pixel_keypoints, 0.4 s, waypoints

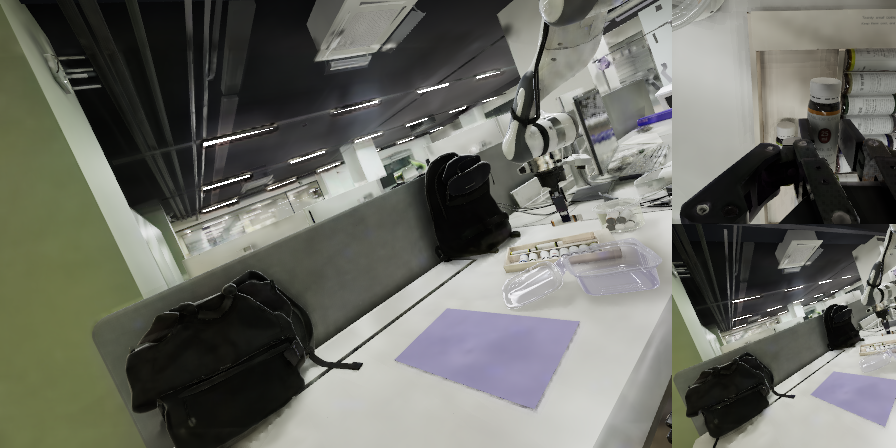R 738 -23 883, 39 92 5, -58 28 -77, 22. Camera 430, -39 -92 -6

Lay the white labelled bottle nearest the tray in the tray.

R724464501736514493737517512
